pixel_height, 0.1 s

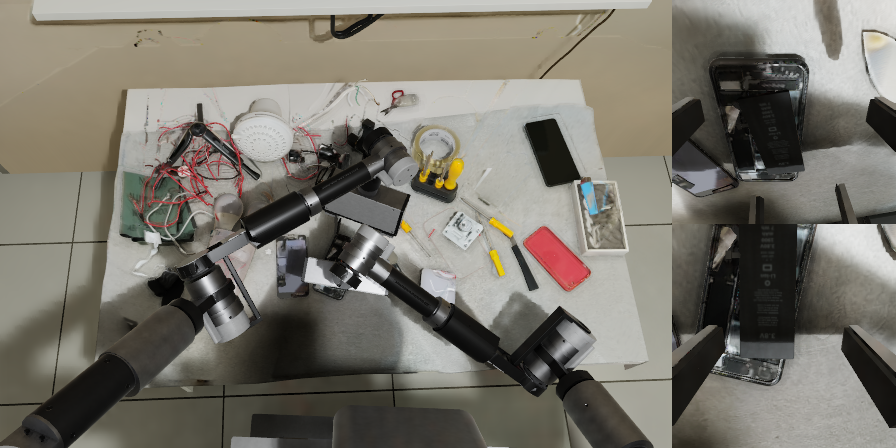R 41 1175 372, 4 95 30, 99 1 -17, 58. L 62 1173 457, -7 98 -20, 93 -1 -37, 82. Camera 1228, 1 92 38, 100 -2 0

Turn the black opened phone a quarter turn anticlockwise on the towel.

R348276054501500500499 L357237054500500500499
